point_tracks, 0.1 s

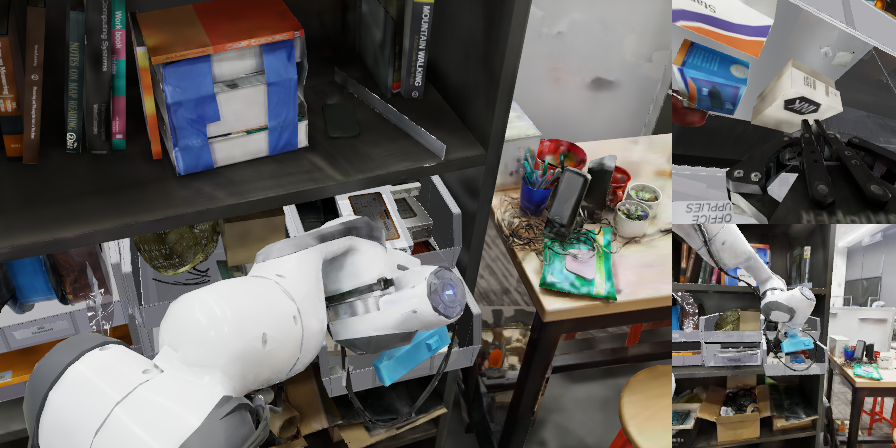R 11 164 1190, -39 22 89, -80 41 -45, 9. Camera 1013, 0 -74 -67
0: (372.6, 311.4, 1.083)
1: (349.0, 315.1, 1.197)
2: (335.8, 322.9, 1.184)

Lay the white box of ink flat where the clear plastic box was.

0: (372.5, 311.6, 1.084)
1: (349.1, 315.7, 1.198)
2: (336.1, 323.4, 1.185)
